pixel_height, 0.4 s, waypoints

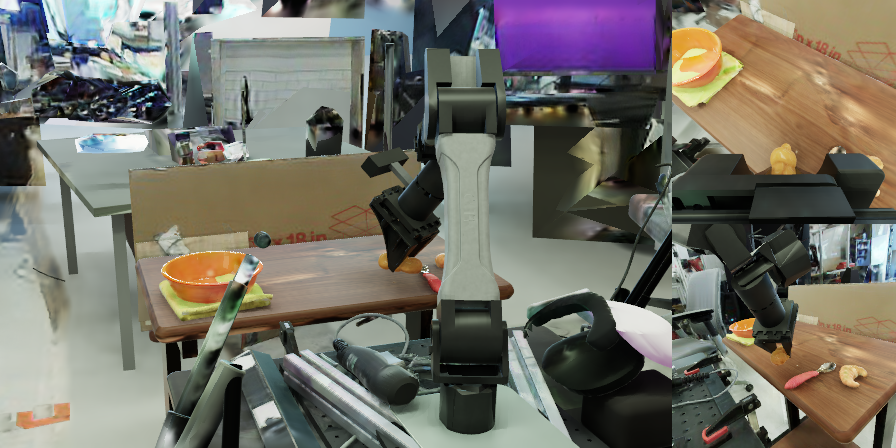R 106 452 1308, -50 78 37, 60 0 80, 30. Camera 501, 0 28 96, 100 0 0

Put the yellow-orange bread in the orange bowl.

R309245088506514506470
